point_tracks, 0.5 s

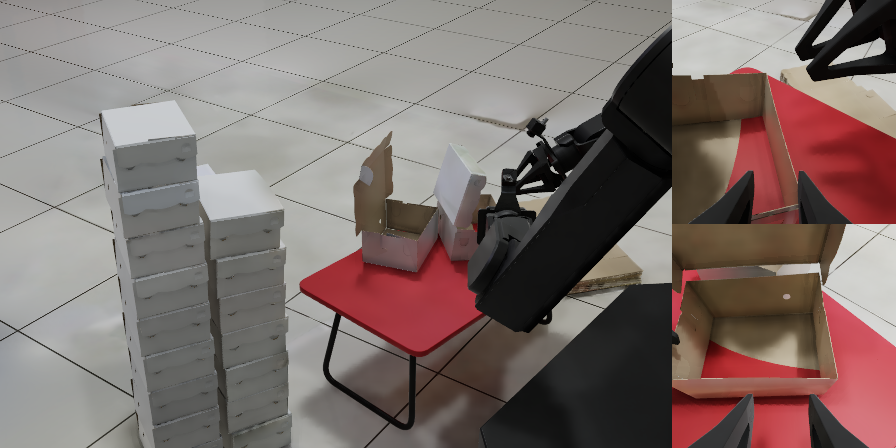R 356 -75 1688, -84 51 18, -11 -48 87, 31. L 314 -7 1609, 12 -16 98, 99 4 -11, 24. Camera 871, -1 -87 -49
0: (569.9, 153.8, 1.666)
1: (519.8, 191.6, 1.666)
2: (512.3, 180.4, 1.710)
10: (507.9, 230.8, 1.491)
11: (514.6, 220.8, 1.606)
12: (490.8, 219.9, 1.611)

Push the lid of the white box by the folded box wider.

0: (572.7, 145.9, 1.673)
1: (521.9, 182.2, 1.672)
2: (514.8, 171.5, 1.716)
10: (504.7, 235.2, 1.495)
11: (510.9, 226.4, 1.611)
12: (487.3, 225.7, 1.615)
